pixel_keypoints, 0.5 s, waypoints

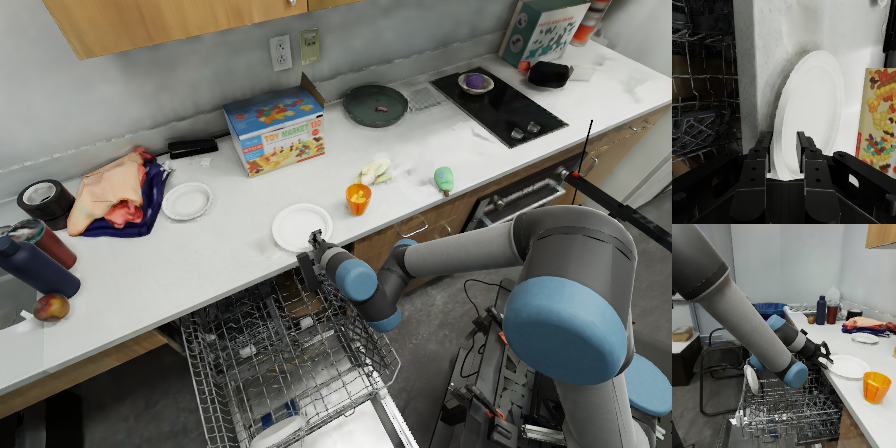R -59 62 927, -36 -18 91, -28 -91 -29, 21. Camera 810, 0 -60 -80

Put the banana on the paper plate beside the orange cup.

R508507425492513433486497437
